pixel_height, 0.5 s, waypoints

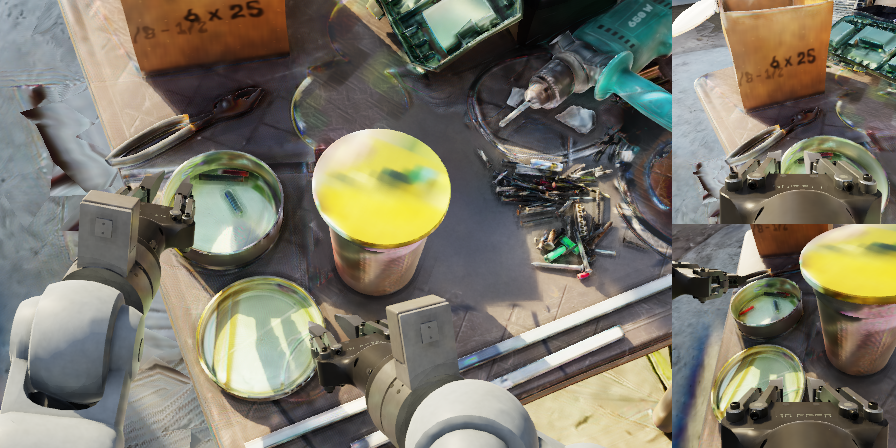R -10 903 385, -37 69 62, 92 19 34, 26. L -169 889 542, 11 55 83, 98 6 -17, 26. Camera 966, 0 88 48, 100 0 0

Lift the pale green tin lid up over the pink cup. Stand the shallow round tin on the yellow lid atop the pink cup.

R318314029498505497501 L164182050495496494501
